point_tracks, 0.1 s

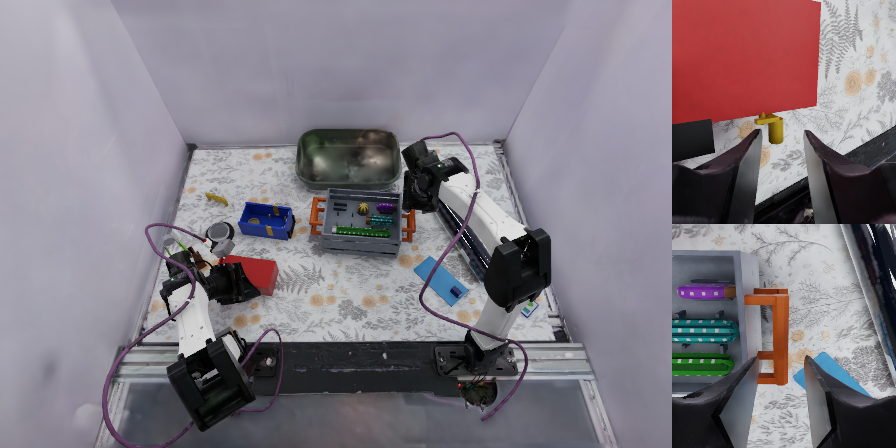R 220 -45 991, 7 7 100, 99 7 -7, 39. L -226 179 958, 53 -6 85, 83 -18 -53, 35. Camera 975, -1 -54 -84
0: (423.6, 201.9, 0.871)
1: (405.1, 206.8, 0.993)
2: (426.9, 208.3, 0.988)
10: (214.4, 302.2, 0.856)
11: (258.4, 290.3, 0.944)
12: (243.8, 292.1, 0.973)

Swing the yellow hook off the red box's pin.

0: (423.5, 201.8, 0.871)
1: (405.1, 206.9, 0.993)
2: (426.9, 208.3, 0.988)
10: (213.9, 301.5, 0.858)
11: (257.2, 290.4, 0.947)
12: (242.2, 292.0, 0.975)
